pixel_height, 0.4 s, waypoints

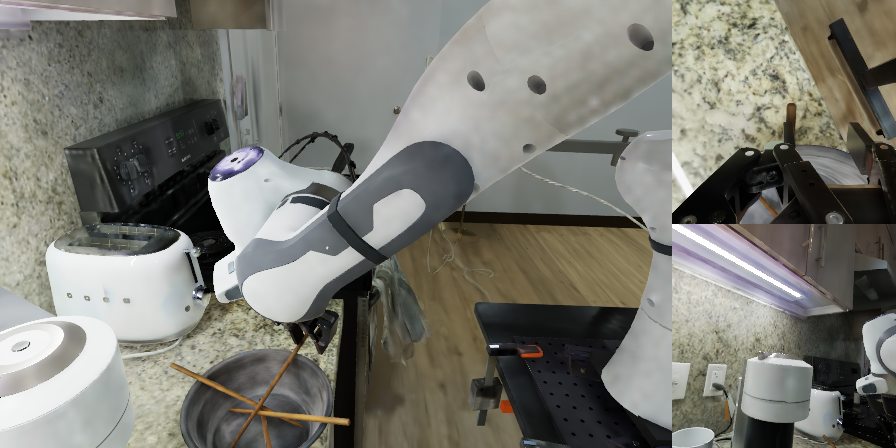R -43 452 536, 21 94 25, 84 -4 -53, 44. Camera 491, 0 41 91, 100 0 0

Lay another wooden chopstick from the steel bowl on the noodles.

R301342027501499505501
